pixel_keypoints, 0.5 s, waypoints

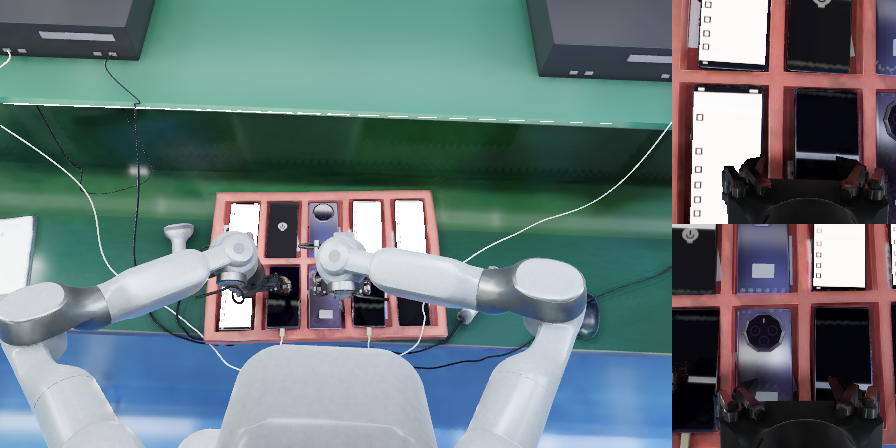R 12 162 1305, -2 31 95, 100 -2 2, 81. L -158 170 1347, 13 35 93, 99 -9 -10, 81. Camera 1314, 1 -47 -88

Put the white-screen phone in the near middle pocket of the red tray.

R501589505479606505520604505 L408582484439600488397603484
